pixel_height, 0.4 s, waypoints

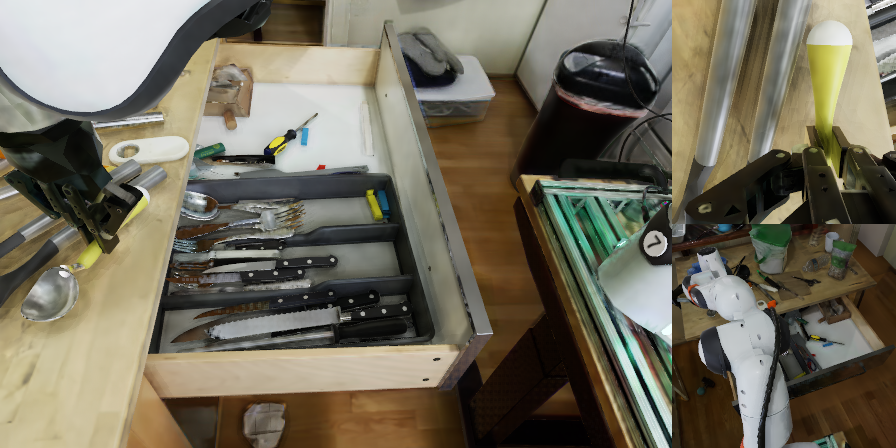R -228 379 297, -1 100 0, 96 1 -27, 14. Camera 630, 5 75 66, 100 -6 0

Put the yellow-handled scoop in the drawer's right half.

R187127298500524498486
